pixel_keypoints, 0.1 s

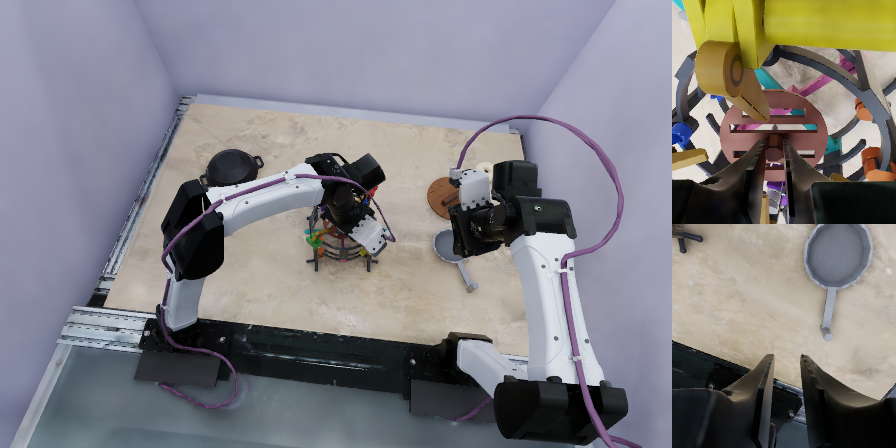R 261 45 731, -15 8 98, 95 -27 17, 21. L 18 -7 856, 23 41 88, -68 72 -16, 15. Camera 864, 2 -47 -88

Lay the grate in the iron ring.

R659530500615537499635527501 L496449510506501495511493495
